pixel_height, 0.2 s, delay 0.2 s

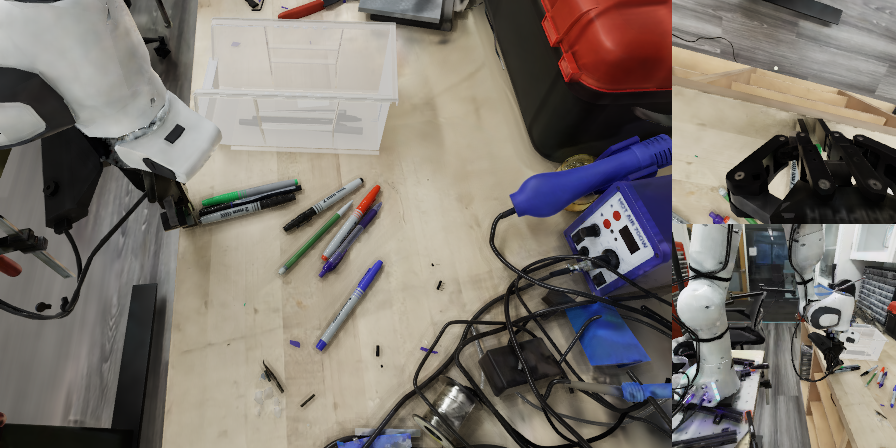R -199 533 291, 0 100 0, -32 0 95, 18. Camera 546, 1 89 46, 100 -1 0

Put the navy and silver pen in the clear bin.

R192212012500500500501
